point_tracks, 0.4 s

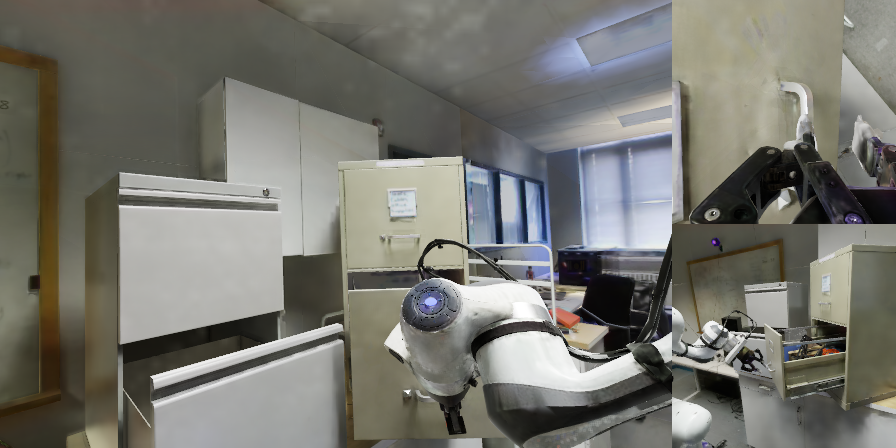R 213 336 605, 28 70 66, 1 68 -73, 28. Camera 542, -4 -100 4
0: (446.9, 380.1, 0.527)
1: (447.4, 391.4, 0.623)
2: (454.4, 419.4, 0.588)

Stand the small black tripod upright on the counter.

0: (443.0, 357.1, 0.507)
1: (444.0, 370.7, 0.605)
2: (451.8, 402.4, 0.565)
